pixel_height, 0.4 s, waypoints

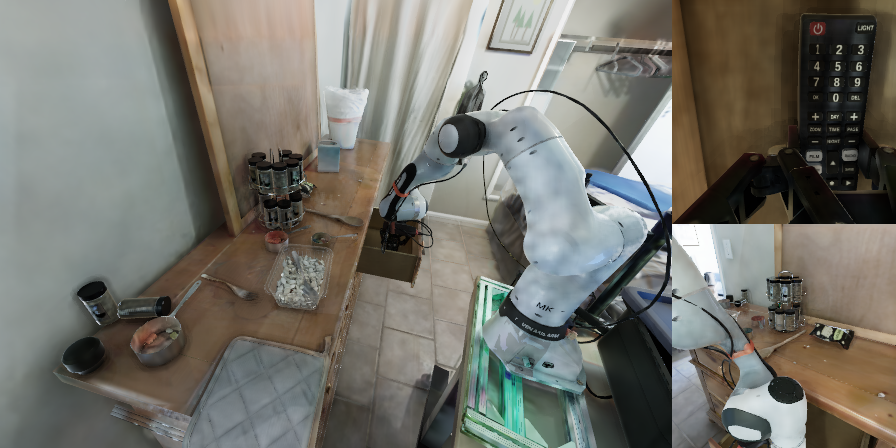R 307 762 992, 0 100 0, -97 0 25, 42. Camera 817, 3 55 84, 100 -6 0

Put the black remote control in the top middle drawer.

R392248055500500500538
